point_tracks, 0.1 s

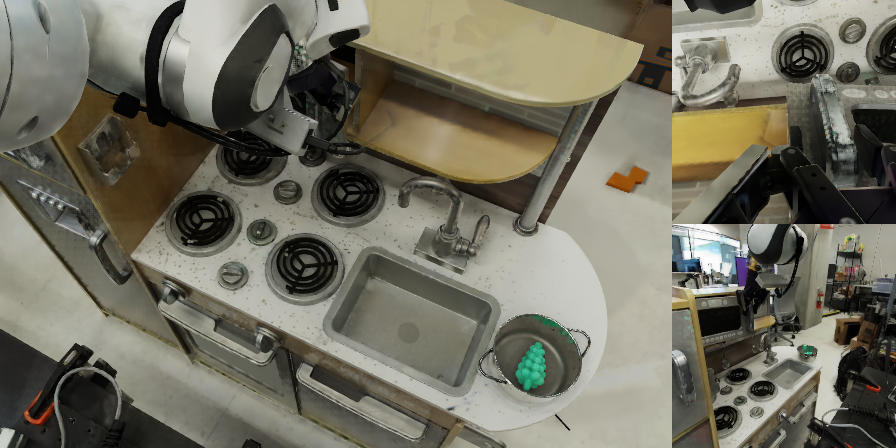R -21 -151 799, 19 23 95, -85 -44 27, 40. Camera 950, 0 -52 -86
0: (296.7, 60.8, 0.684)
1: (339.9, 115.1, 0.790)
2: (300.2, 96.8, 0.807)

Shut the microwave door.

0: (318.0, 54.0, 0.712)
1: (356.7, 100.1, 0.821)
2: (316.7, 84.9, 0.835)
